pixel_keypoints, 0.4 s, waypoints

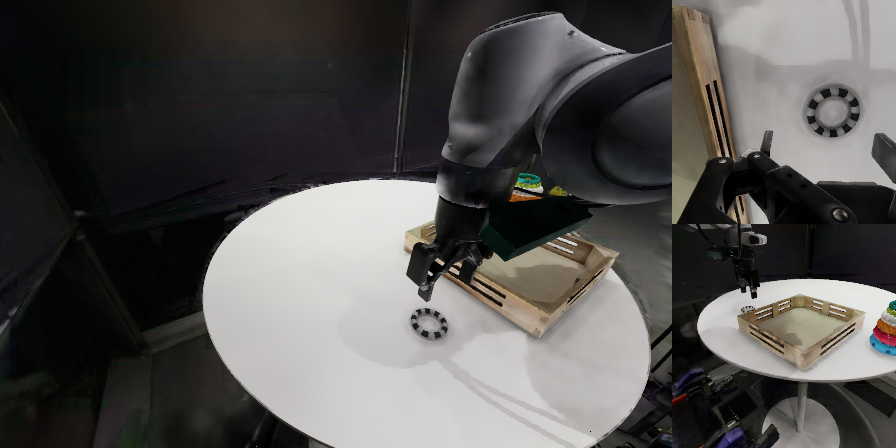R 179 106 423, 3 87 49, -90 24 -37, 84. Camera 379, -4 -87 -49

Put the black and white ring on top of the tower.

R607543522618615519569649524
